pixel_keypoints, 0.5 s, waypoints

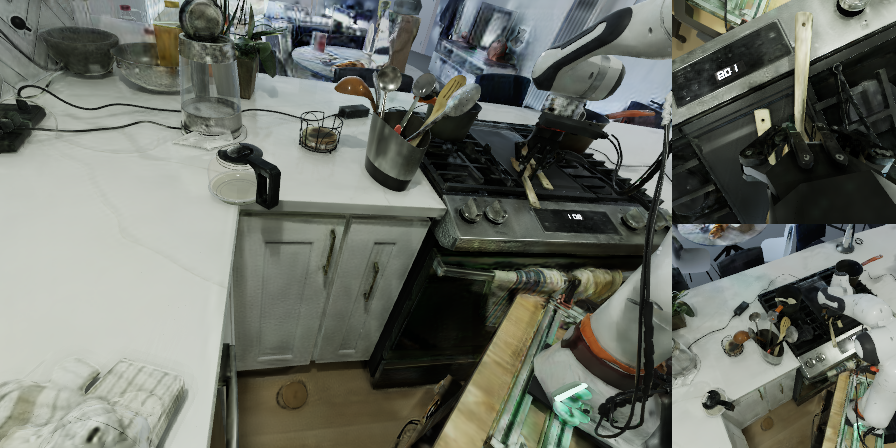R 560 -144 973, -22 87 44, -95 -30 13, 22. Camera 439, 17 -77 -62

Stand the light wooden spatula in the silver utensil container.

R714356480697419483690416480
